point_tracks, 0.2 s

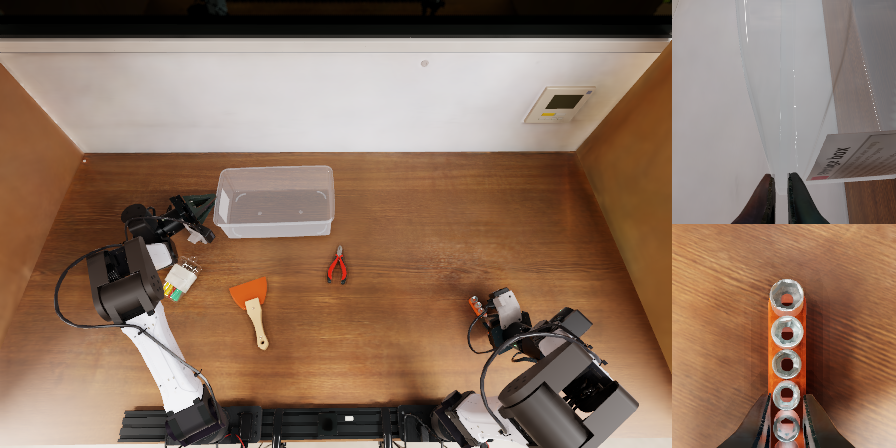R 377 240 872, -24 -7 97, 92 -34 21, 17. L -331 -68 937, 78 -55 30, 0 49 87, 8. Camera 896, 1 -47 -88
0: (523.9, 338.7, 0.756)
1: (481.0, 323.2, 0.868)
2: (493.1, 317.3, 0.876)
10: (171.2, 223.5, 0.900)
11: (214.0, 201.6, 0.949)
12: (210.8, 195.9, 0.925)

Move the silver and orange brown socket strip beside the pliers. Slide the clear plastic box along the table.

0: (524.6, 338.8, 0.753)
1: (484.3, 321.5, 0.867)
2: (490.9, 318.3, 0.872)
10: (171.9, 223.7, 0.902)
11: (214.4, 201.4, 0.947)
12: (212.0, 197.2, 0.929)
